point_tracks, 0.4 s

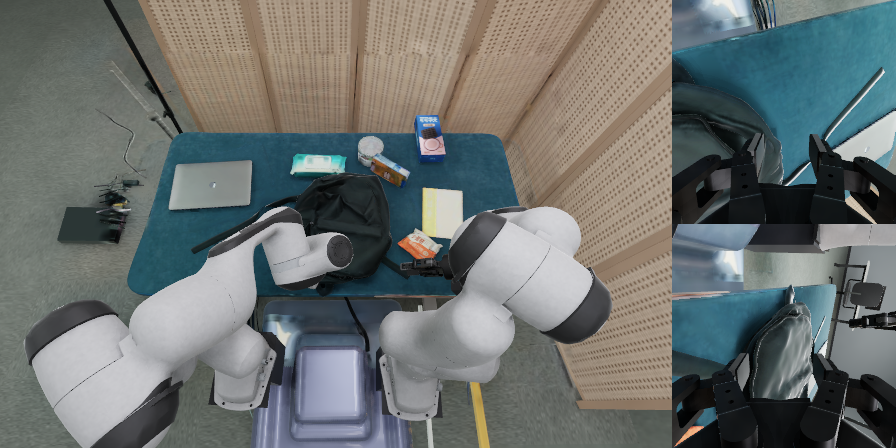R 222 138 1063, -88 12 46, -47 -35 -81, 57. L -126 91 1034, -41 10 91, -86 -36 -35, 41. Camera 1134, -1 -46 -89
0: (449.0, 266.9, 1.008)
1: (412.2, 272.2, 1.095)
2: (404.7, 266.1, 1.032)
10: (307.4, 253.5, 0.926)
11: (284.4, 251.1, 1.024)
12: (302.9, 257.8, 1.045)

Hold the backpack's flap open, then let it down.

0: (432.3, 286.5, 1.038)
1: (395.1, 284.7, 1.118)
2: (391.2, 273.7, 1.058)
10: (315.7, 272.7, 0.927)
11: (292.5, 261.2, 1.024)
12: (307.3, 273.3, 1.045)
